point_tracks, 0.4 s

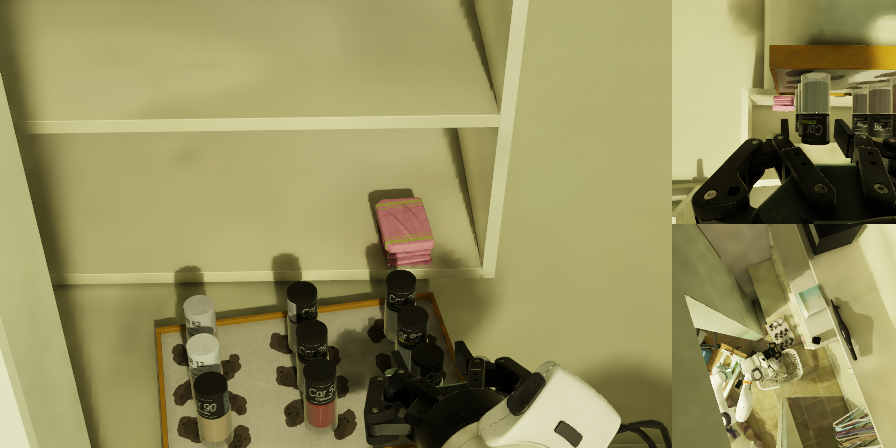R 76 112 855, -16 -32 93, -98 13 -13, 49. Camera 1504, -1 -77 -63
0: (471.8, 436.8, 0.743)
1: (470.8, 355.5, 0.859)
2: (388.6, 367.5, 0.850)

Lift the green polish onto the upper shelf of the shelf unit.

0: (467.4, 437.3, 0.744)
1: (440.9, 358.5, 0.857)
2: (410.1, 362.8, 0.854)
